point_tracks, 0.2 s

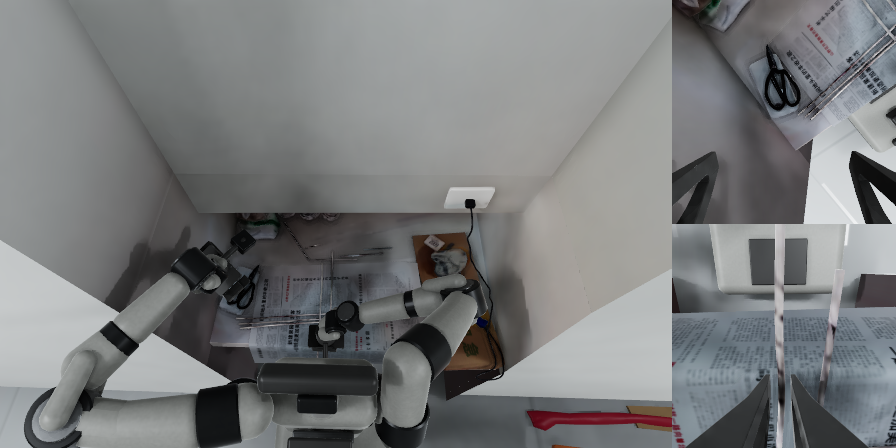R -26 370 1191, 2 59 81, -100 -1 3, 14. L -266 121 970, 3 20 98, 73 67 -16, 89. Camera 1241, -2 -50 -87
0: (325.9, 332.1, 1.094)
1: (332.9, 346.9, 1.191)
2: (321.8, 346.7, 1.192)
10: (210.9, 268.8, 0.852)
11: (242.8, 288.6, 0.961)
12: (212.3, 258.2, 0.978)

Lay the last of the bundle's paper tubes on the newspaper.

0: (325.8, 330.4, 1.084)
1: (332.7, 345.1, 1.181)
2: (321.6, 344.8, 1.182)
